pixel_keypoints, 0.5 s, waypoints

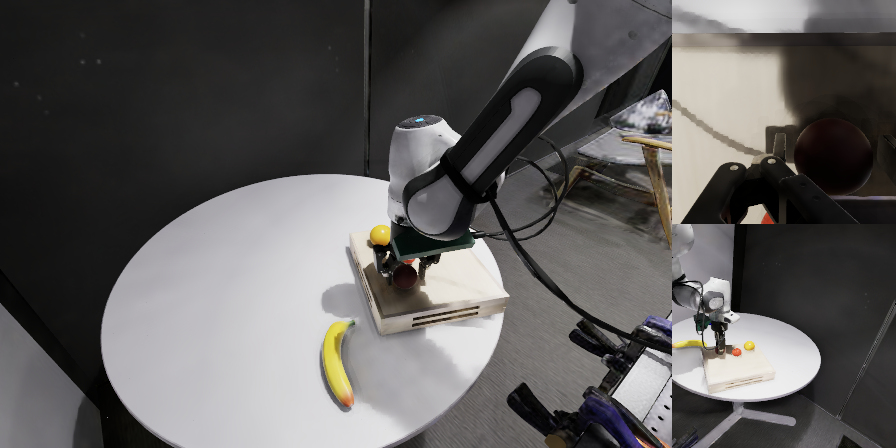R 151 118 712, 6 81 58, -98 15 -11, 69. Camera 585, -4 -82 -57

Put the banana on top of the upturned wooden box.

R548498362569569376521580370
